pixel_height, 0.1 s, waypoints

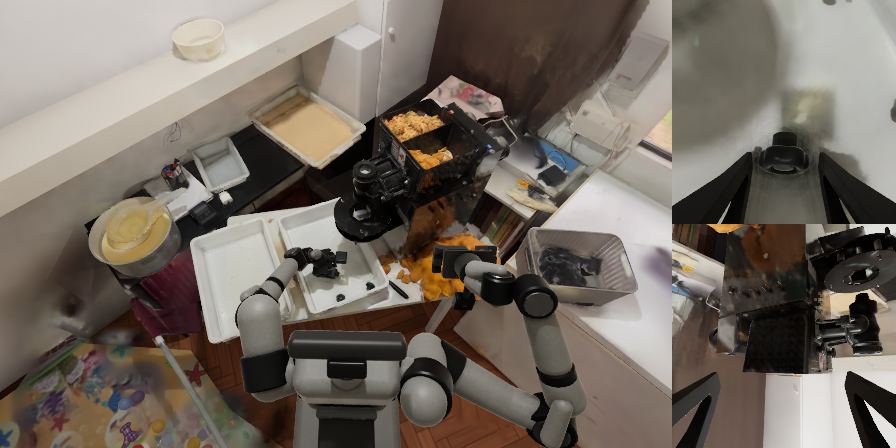R 270 763 417, 5 63 77, -100 2 5, 89. L -41 1291 616, 48 87 -6, -11 0 -99, 47. Camera 1324, -2 84 54, 100 2 0

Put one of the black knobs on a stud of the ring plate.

L334272027501500499501
